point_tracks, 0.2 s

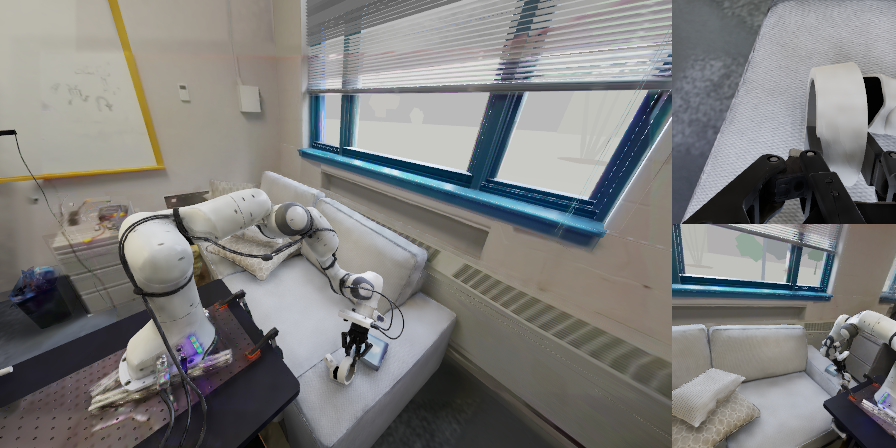R 55 528 873, -32 91 -27, -79 -9 60, 29. Camera 1000, 4 -90 -44
0: (359.4, 328.9, 0.906)
1: (355.8, 364.2, 0.859)
2: (345.2, 358.3, 0.888)

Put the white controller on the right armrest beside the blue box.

0: (360.3, 334.1, 0.898)
1: (353.7, 368.5, 0.855)
2: (349.3, 366.0, 0.868)
